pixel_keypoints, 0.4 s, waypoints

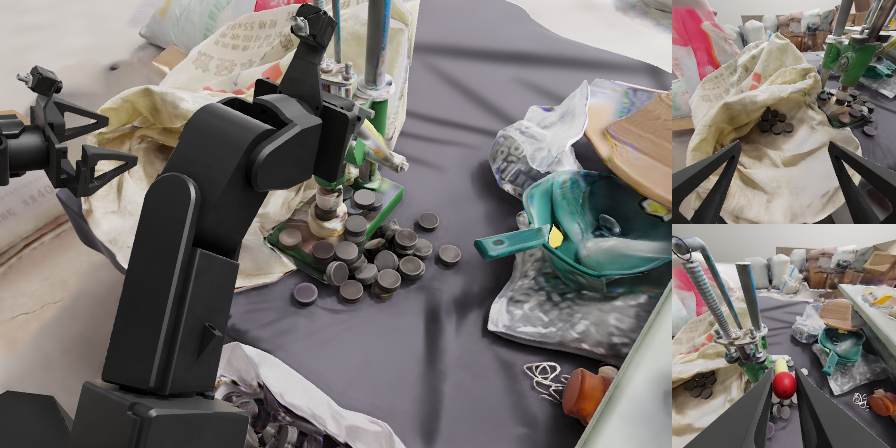R 12 -112 567, 53 -33 78, 82 42 -39, 24. L -304 -114 765, 75 -18 64, 59 61 -53, 99. Camera 665, 0 -67 -75

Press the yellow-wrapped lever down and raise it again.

R446348494502302491534322495 L182389500296411502265344499
